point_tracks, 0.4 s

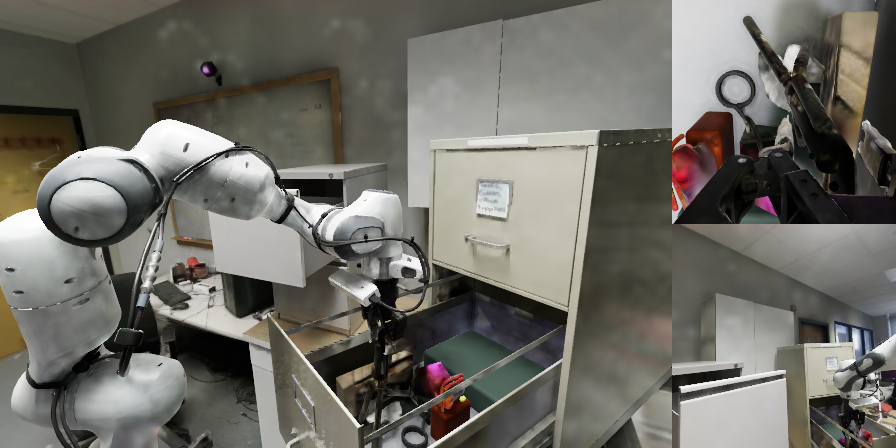R 106 269 744, 5 97 22, -50 -17 85, 56. Camera 764, -5 -97 -23
0: (381.5, 293.3, 0.717)
1: (393.1, 350.3, 0.712)
2: (372.5, 334.5, 0.776)

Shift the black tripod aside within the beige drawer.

0: (382.3, 292.7, 0.717)
1: (393.9, 349.8, 0.711)
2: (373.3, 334.1, 0.776)
